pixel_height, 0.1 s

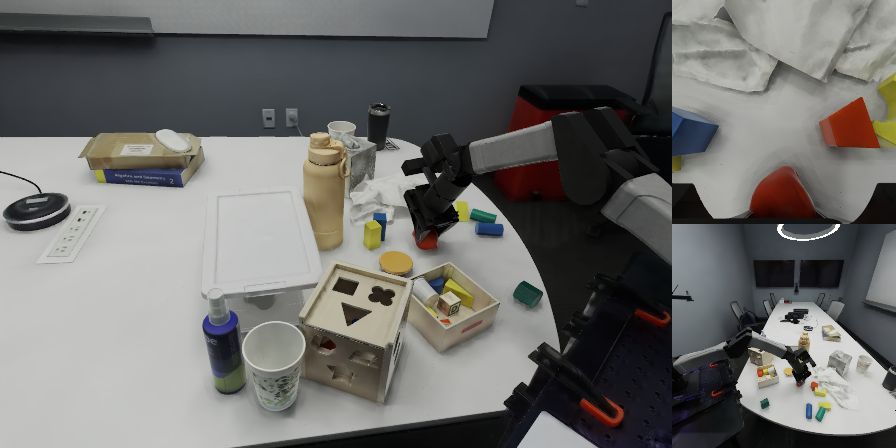R 230 563 784, -21 87 44, 91 0 42, 41. Camera 588, 2 56 83, 100 -4 0

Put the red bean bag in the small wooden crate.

R433220094496497497459
